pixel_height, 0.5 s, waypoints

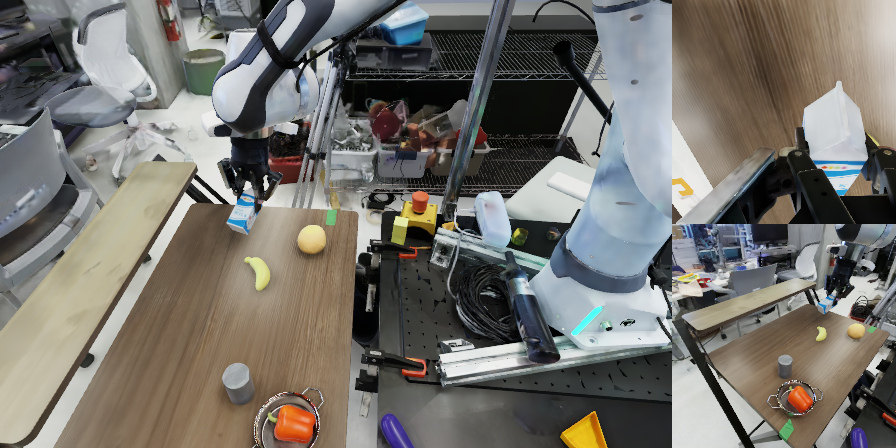R -188 529 643, -14 98 -13, 94 9 -33, 37. Camera 626, 0 67 74, 100 0 0

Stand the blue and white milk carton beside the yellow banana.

R230233101574482482464
